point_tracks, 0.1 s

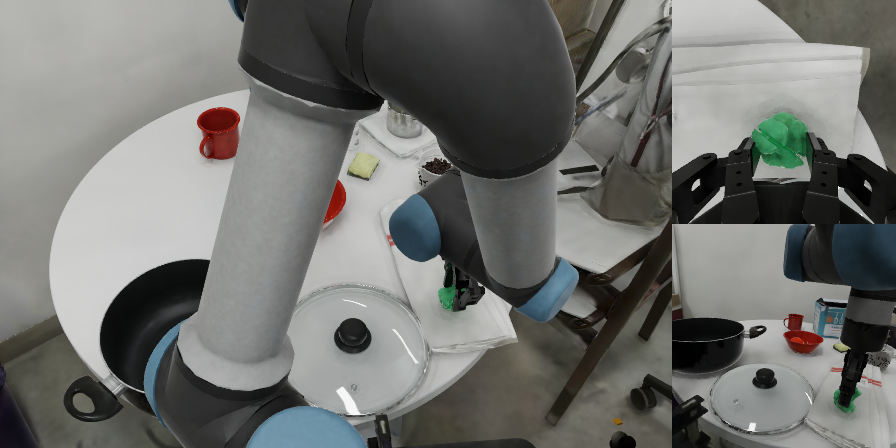R 196 110 986, 0 69 72, 18 71 -68, 39. Camera 851, 0 -69 -72
0: (467.2, 242.2, 0.899)
1: (449.9, 276.9, 1.006)
2: (461.1, 305.5, 0.966)

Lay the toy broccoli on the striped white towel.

0: (467.5, 244.1, 0.901)
1: (448.6, 274.5, 1.014)
2: (463.2, 311.7, 0.962)
